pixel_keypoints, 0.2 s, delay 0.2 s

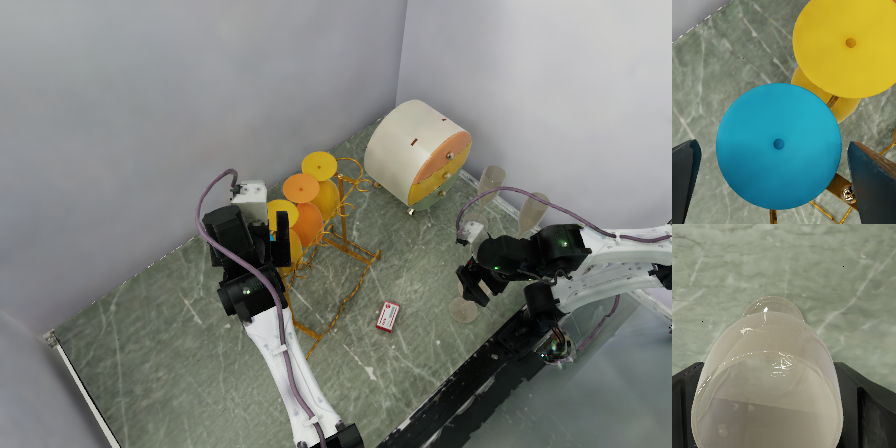R 310 129 1135, -46 14 88, 62 -66 43, 70. L -155 34 943, -9 -41 91, 100 -4 8, 86. Camera 1153, 0 -57 -82

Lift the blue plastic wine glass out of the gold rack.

R677584503628606506645571500 L414573511446524510391528510
